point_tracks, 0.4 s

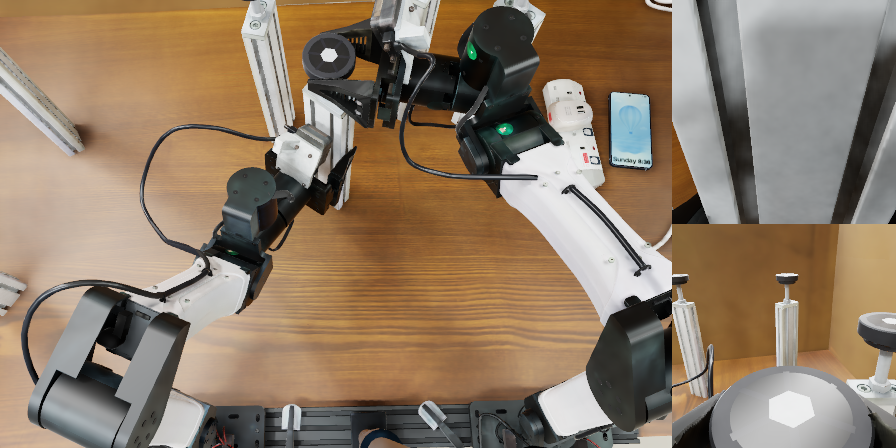R -14 -178 622, -98 -19 7, 20 -93 31, 57. L -5 -117 811, 57 -71 43, 82 54 -19, 61. Camera 911, -2 -31 -95
0: (431.8, 80.9, 0.614)
1: (316.3, 92.5, 0.611)
2: (330.6, 33.5, 0.634)
10: (282.0, 200.3, 0.760)
11: (356.0, 157.2, 0.804)
12: (309.9, 128.3, 0.819)

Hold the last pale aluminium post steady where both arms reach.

0: (410.0, 126.1, 0.604)
1: (313.5, 71.7, 0.627)
2: (355.9, 39.1, 0.640)
10: (281.8, 200.2, 0.760)
11: (351.2, 154.1, 0.805)
12: (314.4, 131.1, 0.818)
